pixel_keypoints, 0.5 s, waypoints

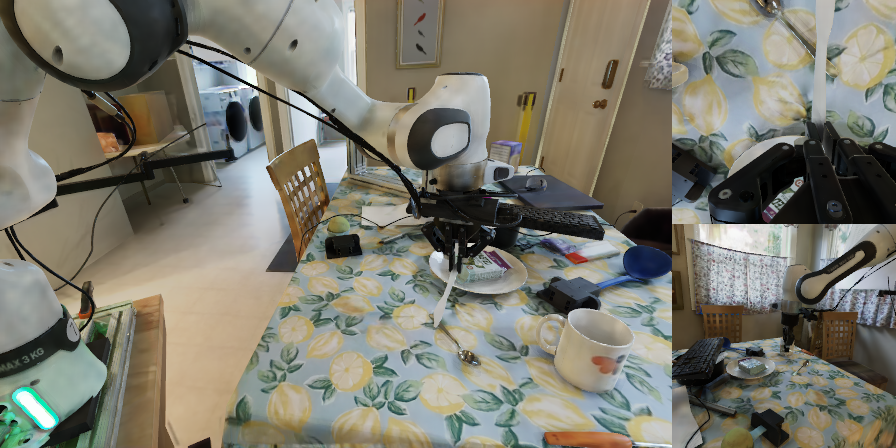R 236 82 644, 13 90 42, -85 -12 52, 11. Camera 482, -6 -90 -43

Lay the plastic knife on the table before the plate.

R579499604582582577572581560
